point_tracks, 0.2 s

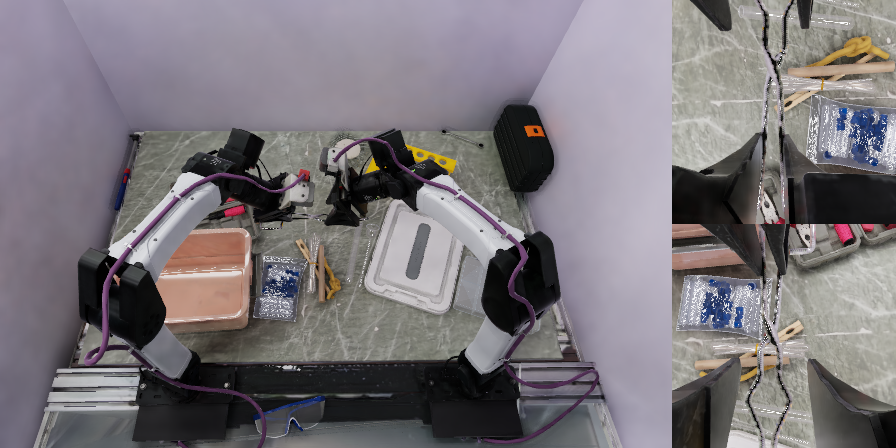R -15 -30 892, -88 23 43, 3 -85 52, 50. L -100 -21 900, 68 28 68, -3 94 -35, 16. Camera 965, 2 -52 -86
0: (380.3, 196.0, 0.841)
1: (328.2, 224.0, 0.874)
2: (329.5, 196.9, 0.910)
10: (243.8, 196.4, 0.819)
11: (289.2, 221.9, 0.894)
12: (290.3, 206.5, 0.907)

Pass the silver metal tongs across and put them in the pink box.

0: (381.7, 196.1, 0.840)
1: (329.7, 224.4, 0.874)
2: (331.2, 197.3, 0.911)
10: (245.0, 194.5, 0.818)
11: (291.7, 216.0, 0.894)
12: (292.4, 207.4, 0.901)
